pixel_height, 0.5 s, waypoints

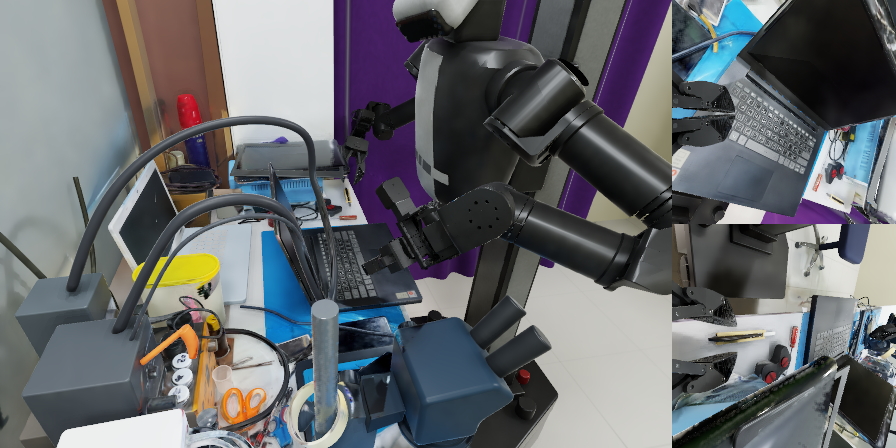R 46 620 1263, -17 55 -81, -96 -29 0, 33. L 69 561 709, -44 72 53, 77 0 64, 0. Camera 665, 0 53 85, 100 0 0

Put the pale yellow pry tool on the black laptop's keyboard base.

R348191024500501501501 L367268103500500500500
